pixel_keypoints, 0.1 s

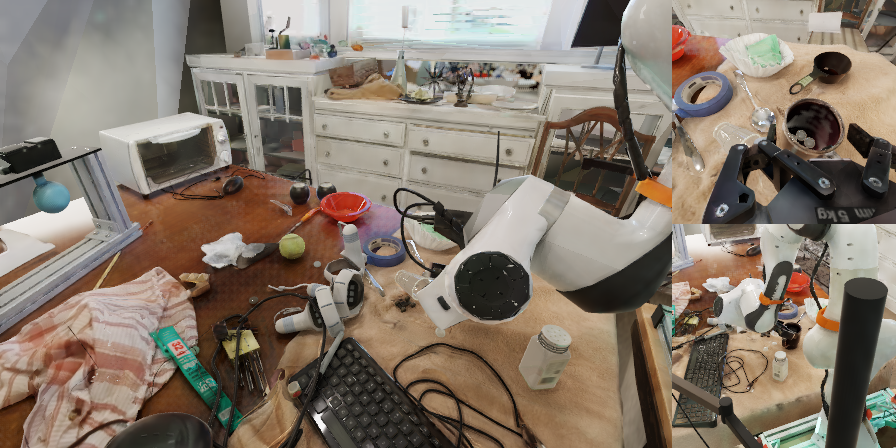R 261 102 651, 31 10 94, 93 17 -32, 88. Camera 506, -1 -86 -52

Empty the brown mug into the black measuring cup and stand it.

R637587519605572516662592515
